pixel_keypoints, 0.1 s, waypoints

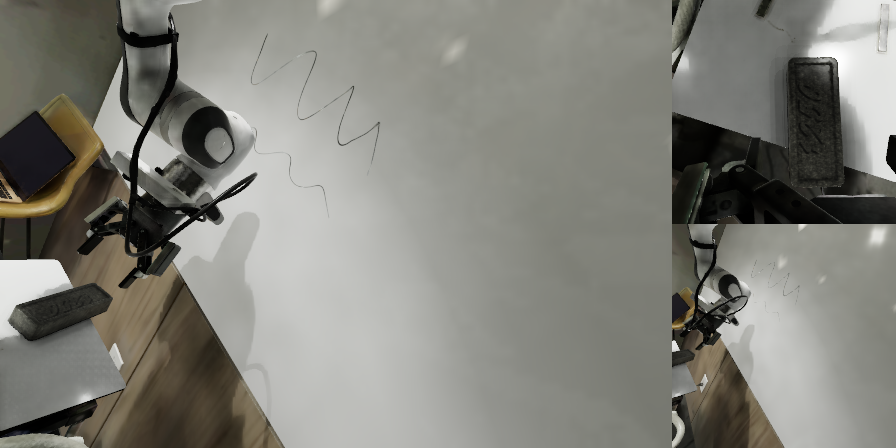R -385 77 534, -59 76 -27, -80 -59 11, 89. Camera 537, 55 -80 -24

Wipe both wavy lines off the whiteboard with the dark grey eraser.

R314510515280621496232561496
